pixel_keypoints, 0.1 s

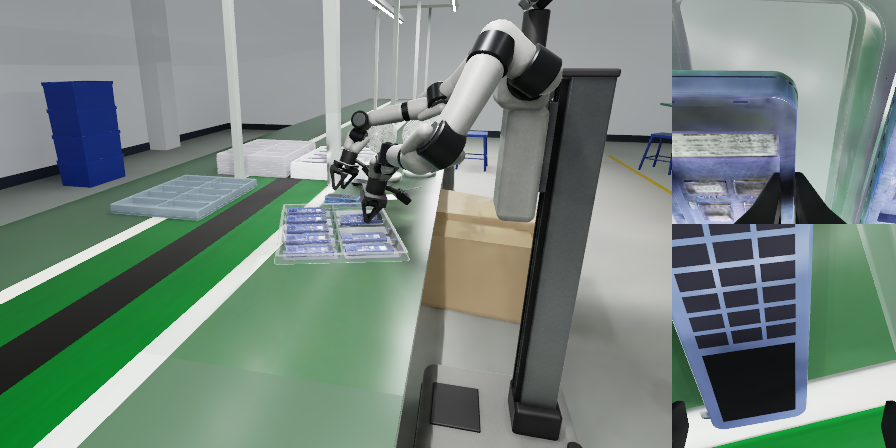R 12 -137 1681, -31 92 25, -38 12 -92, 78. L 94 -16 1390, -21 88 43, 6 45 -89, 5. Camera 477, 0 -95 -32

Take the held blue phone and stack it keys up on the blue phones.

R518388501512438494500432488 L540432482532486498530481491
